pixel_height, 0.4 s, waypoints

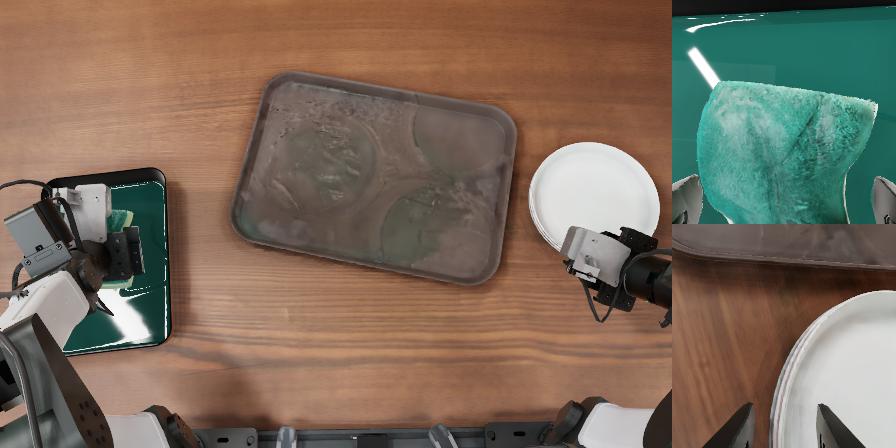R 323 866 238, -47 74 49, 34 -36 87, 31. L -354 893 266, -11 85 51, 99 6 10, 79. Camera 915, -2 95 31, 100 2 0

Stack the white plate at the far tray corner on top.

R592242103500500499501 L092232078500500500501
